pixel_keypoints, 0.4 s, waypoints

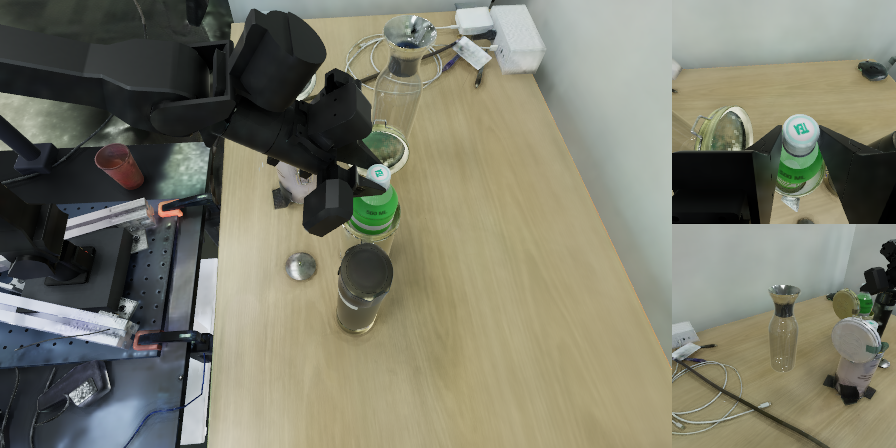R 50 -60 456, 81 28 51, -1 89 -46, 27. Camera 616, 1 -46 -89

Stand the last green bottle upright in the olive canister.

R457384533538428514538448542
